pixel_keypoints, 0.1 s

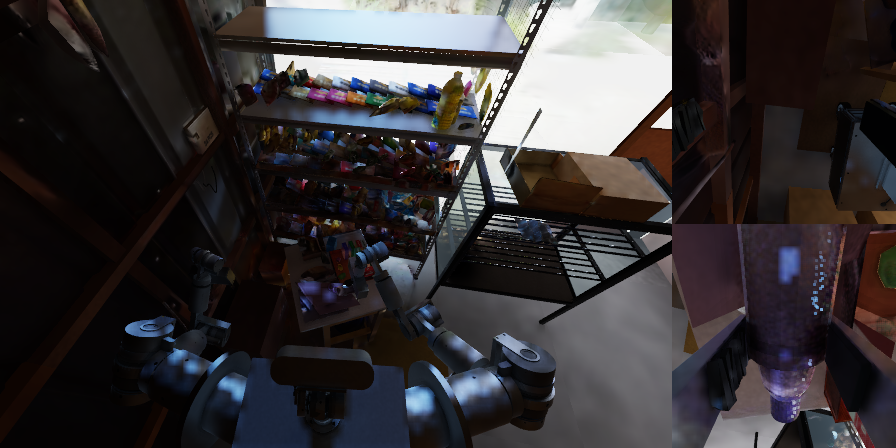R 93 305 1289, -1 56 83, -23 -81 54, 39. L -533 294 1260, -1 59 80, 100 6 -3, 96. Camera 1290, 0 -62 -79

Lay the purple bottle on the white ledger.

R505597472505614482504608466
